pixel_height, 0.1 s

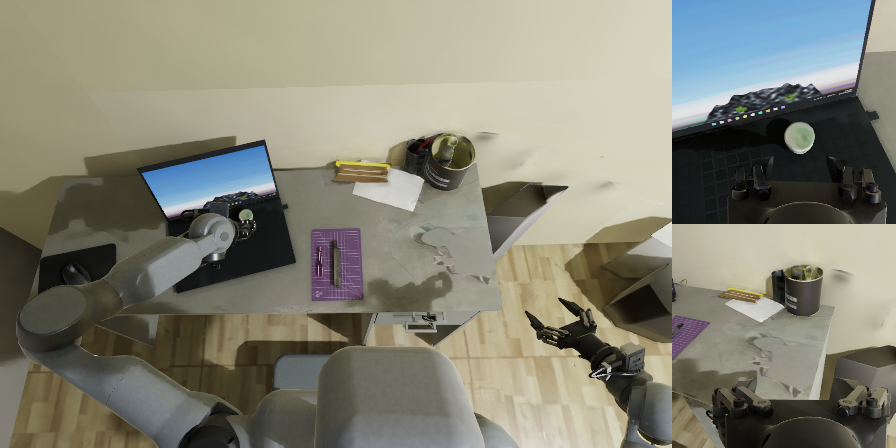R 480 1009 238, -29 60 75, 94 2 35, 89. L -285 1162 522, 0 85 52, 100 0 0, 63. Camera 1242, 0 91 41, 100 1 0

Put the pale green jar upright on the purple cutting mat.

L242223079500500500501
